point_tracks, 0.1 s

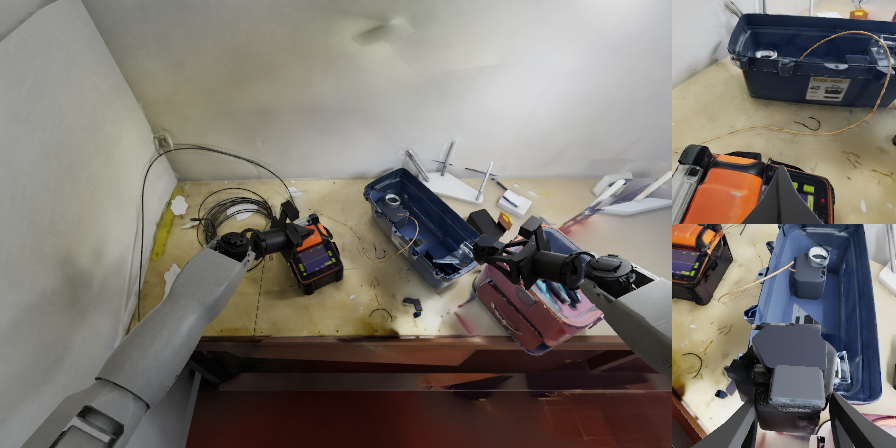R 370 71 759, -53 -13 84, 76 -51 40, 44. L -66 22 860, 76 -17 63, 57 64 -52, 0. Base. Head 0 54. Camera 913, -1 -59 -81
0: (554.7, 267.6, 0.658)
1: (489.9, 262.7, 0.746)
2: (505.8, 247.3, 0.771)
10: (269.5, 242.1, 0.784)
11: (312.6, 235.1, 0.855)
12: (308.5, 230.1, 0.865)
base: (0.000, 0.000, 0.000)
head: (0.000, 0.946)

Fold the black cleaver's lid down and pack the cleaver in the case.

0: (585.1, 262.4, 0.650)
1: (521.1, 251.9, 0.746)
2: (525.8, 246.9, 0.754)
10: (265.4, 240.3, 0.784)
11: (307.7, 232.3, 0.858)
12: (303.3, 227.3, 0.867)
base: (0.000, 0.000, -0.001)
